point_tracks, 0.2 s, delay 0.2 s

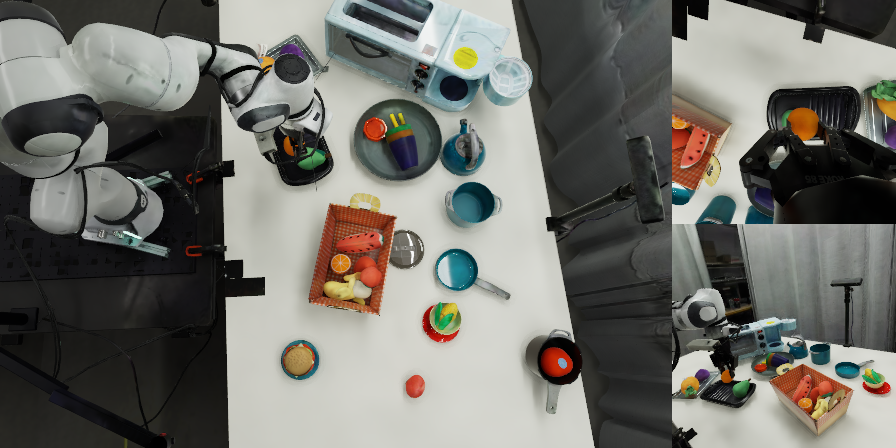R -108 -209 1236, -8 26 96, -32 -92 22, 47. Camera 1285, 0 -23 -97
0: (294.1, 122.3, 1.120)
1: (298.4, 155.2, 1.228)
2: (290.7, 132.6, 1.243)

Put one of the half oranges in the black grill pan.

0: (288.6, 120.9, 1.198)
1: (290.1, 145.3, 1.311)
2: (289.7, 136.5, 1.317)
